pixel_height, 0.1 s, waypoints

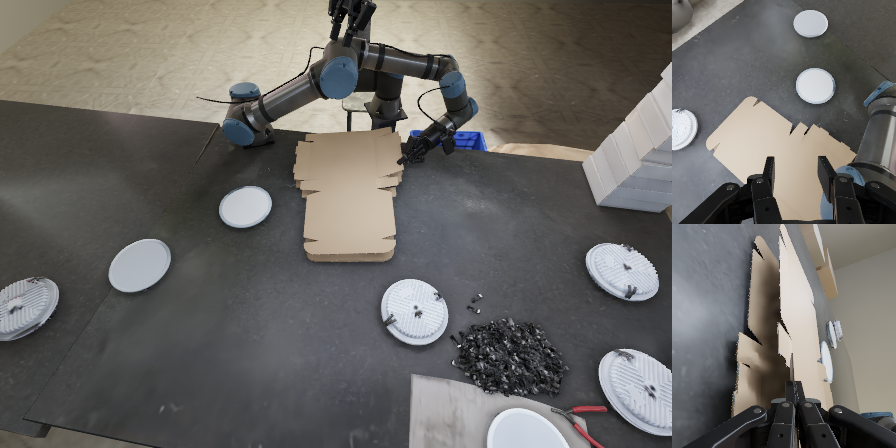R 224 807 815, -78 39 -49, -46 -89 3, 3. L 4 366 793, -33 90 -29, -61 3 79, 45. Camera 915, -1 83 56, 100 2 0

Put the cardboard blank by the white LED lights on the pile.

R400167082500500500497 L341039548500500500501
